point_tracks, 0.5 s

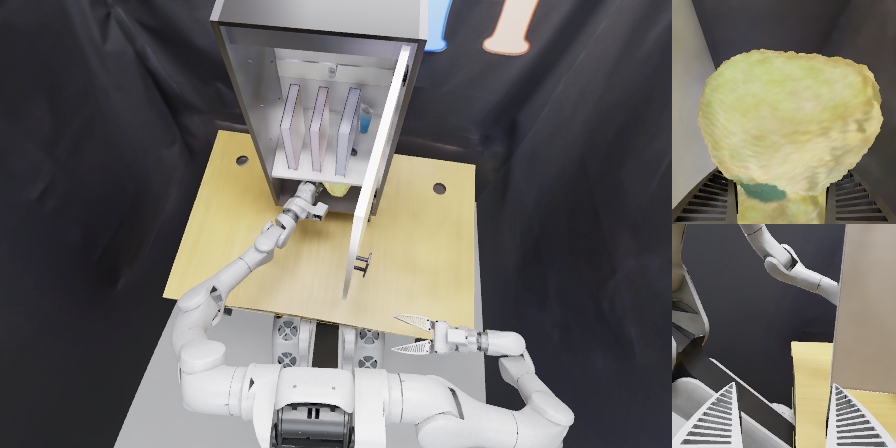R 193 346 1144, -98 -4 22, 12 -93 36, 88. L -35 -202 1365, 49 -72 50, -10 52 85, 91. Camera 1420, 1 -37 -93
0: (435.7, 336.8, 1.118)
1: (395.7, 350.6, 1.124)
2: (397.6, 315.4, 1.163)
10: (310.4, 192.2, 1.305)
11: (325.8, 180.0, 1.412)
12: (328.1, 161.2, 1.318)

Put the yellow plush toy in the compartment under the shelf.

0: (435.6, 336.8, 1.118)
1: (395.6, 350.9, 1.124)
2: (397.6, 315.1, 1.163)
10: (311.6, 193.4, 1.318)
11: (327.3, 178.2, 1.408)
12: (329.0, 166.2, 1.346)
